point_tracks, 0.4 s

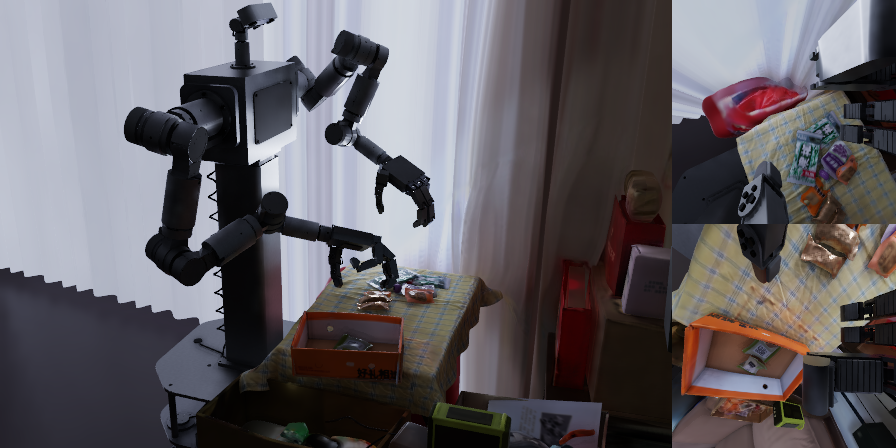R 60 149 1858, -1 100 4, -94 -2 33, 97, tips -59 -40 149, -89 -149 147, -66 -170 144, -6 -90 63. L 192 -35 2144, -28 85 45, 93 36 -10, 99, tips -59 60 142, -81 170 130, -61 197 128, -11 105 33. Camera 897, 0 -94 -34
0: (359.5, 235.2, 1.852)
1: (380.7, 282.3, 1.838)
2: (337.9, 280.1, 1.877)
3: (-0.059, -0.040, 0.149)
4: (-0.089, -0.149, 0.147)
5: (-0.066, -0.170, 0.144)
6: (-0.006, -0.090, 0.063)
10: (412.9, 177.2, 2.090)
11: (418.4, 219.4, 2.138)
12: (381.4, 205.2, 2.150)
13: (-0.059, 0.060, 0.142)
14: (-0.081, 0.170, 0.130)
15: (-0.061, 0.197, 0.128)
16: (-0.011, 0.105, 0.033)

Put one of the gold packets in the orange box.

0: (361.3, 232.1, 1.908)
1: (382.4, 277.7, 1.901)
2: (339.3, 275.3, 1.934)
5: (-0.065, -0.170, 0.144)
6: (-0.006, -0.090, 0.064)
10: (412.6, 177.5, 2.088)
11: (418.2, 219.8, 2.135)
12: (381.0, 205.4, 2.148)
13: (-0.059, 0.061, 0.142)
14: (-0.081, 0.169, 0.130)
15: (-0.060, 0.197, 0.128)
16: (-0.011, 0.105, 0.032)
